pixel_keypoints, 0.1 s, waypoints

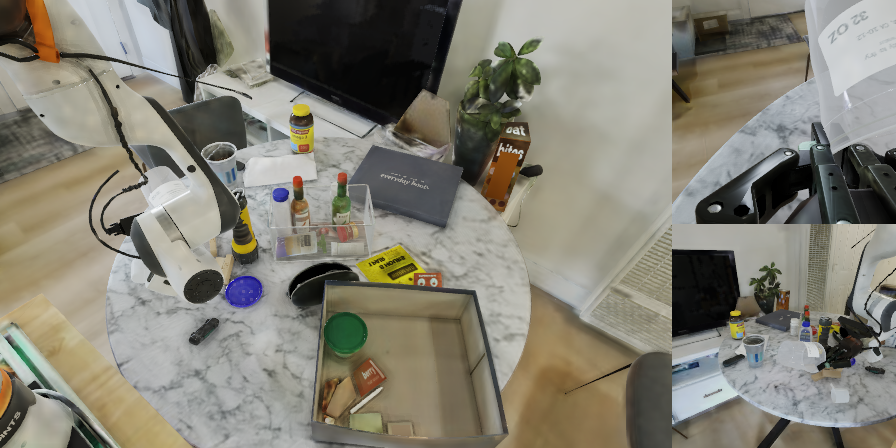R -415 8 896, -56 -29 77, 82 -33 47, 9. Camera 743, 2 -71 -71

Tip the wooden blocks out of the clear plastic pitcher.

R332487478322484495331479489
